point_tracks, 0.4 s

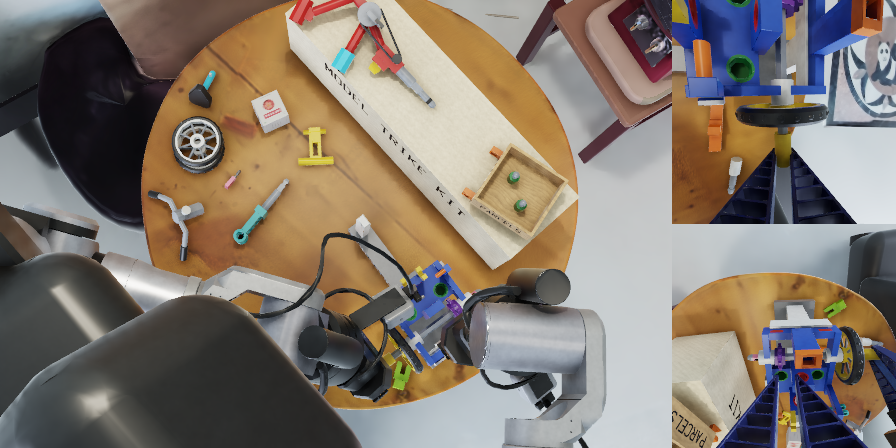R 168 124 1133, -6 9 99, -80 59 -10, 18. L 59 195 1182, 45 24 86, 56 68 -48, 15. Camera 1312, 0 -16 -99
0: (485.7, 321.2, 1.014)
1: (475.8, 310.1, 1.135)
2: (452.7, 327.7, 1.132)
10: (340.0, 357.5, 1.079)
11: (386.5, 376.3, 1.174)
12: (371.7, 356.9, 1.190)

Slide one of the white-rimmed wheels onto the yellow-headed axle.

0: (485.6, 321.2, 1.014)
1: (475.6, 310.2, 1.135)
2: (452.7, 327.6, 1.132)
10: (339.8, 357.4, 1.079)
11: (389.6, 380.5, 1.170)
12: (368.5, 352.7, 1.194)
